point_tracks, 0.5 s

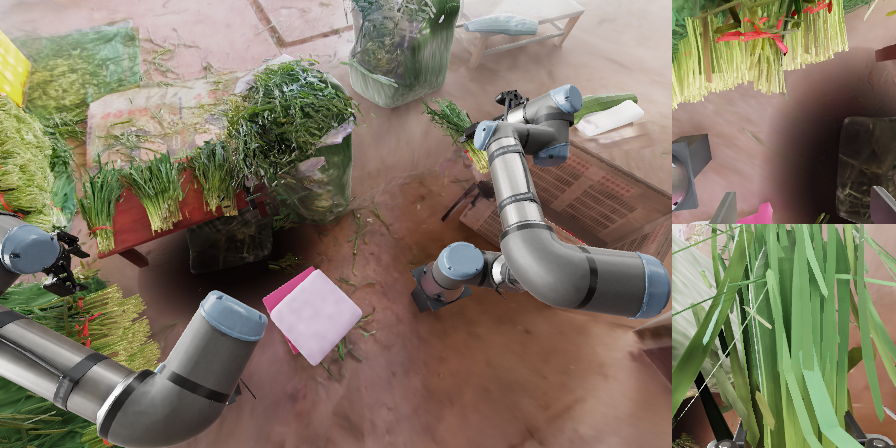R 449 -277 1056, -41 11 91, 91 15 39, 60. L -636 124 797, 2 46 89, -30 -84 45, 88. Camera 1347, 0 -48 -88
0: (501.0, 128.2, 0.948)
1: (460.5, 138.7, 1.041)
2: (478.0, 144.7, 1.072)
10: (45.9, 255.2, 0.691)
11: (86.8, 254.2, 0.821)
12: (84.4, 292.9, 0.773)

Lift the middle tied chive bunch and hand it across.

0: (561.3, 126.9, 0.958)
1: (522.7, 142.6, 1.066)
2: (531.3, 141.0, 1.078)
10: (54.2, 294.7, 0.781)
11: (78.9, 290.2, 0.905)
12: (72.5, 327.9, 0.855)
